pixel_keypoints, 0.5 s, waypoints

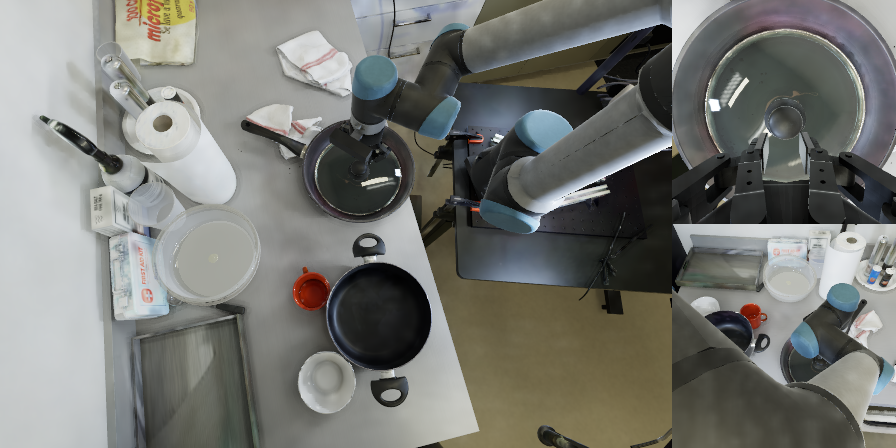R 67 -175 867, 0 28 96, -83 -54 16, 30. Camera 919, 1 -28 -96

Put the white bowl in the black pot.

R478407412492454419472436424
